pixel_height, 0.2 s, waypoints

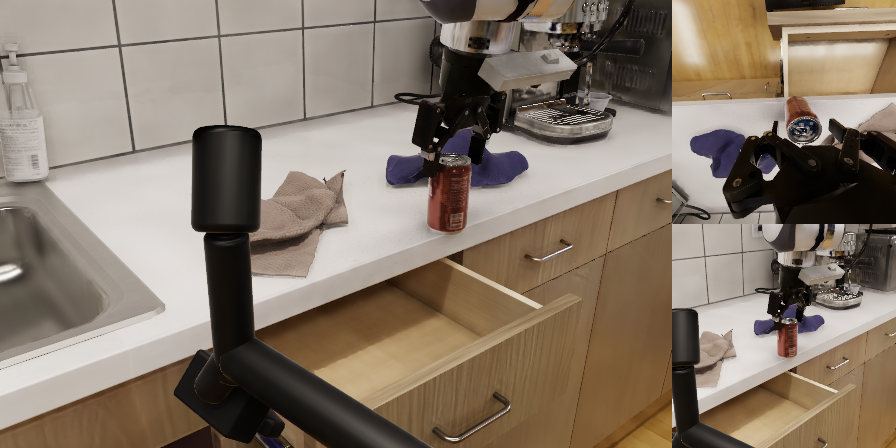R 160 289 845, -8 99 10, -79 0 -61, 84. Camera 568, 0 40 92, 100 0 0

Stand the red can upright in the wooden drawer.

R449183258502500501460
